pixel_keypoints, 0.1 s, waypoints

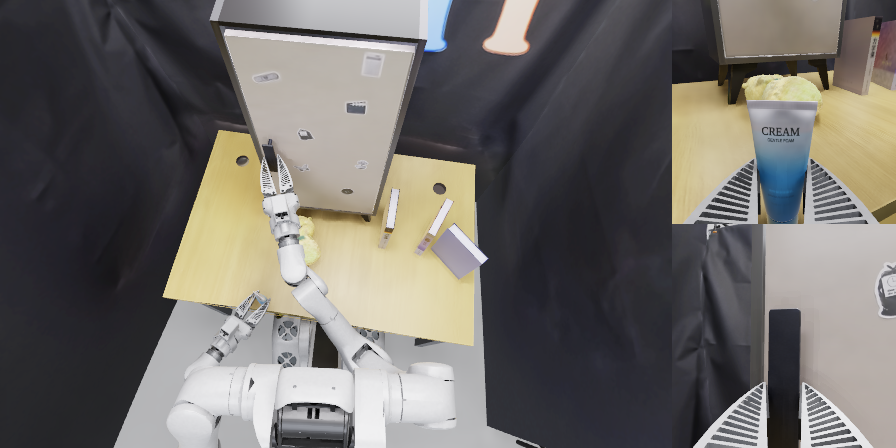R -187 -183 1050, -23 -93 29, 97 -21 9, 31. L -277 279 1350, 51 -63 59, 84 50 -19, 44. Camera 1420, 1 -37 -93

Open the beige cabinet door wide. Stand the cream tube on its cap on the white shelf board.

R444463500430409500444404500 L406648500433616501421604499
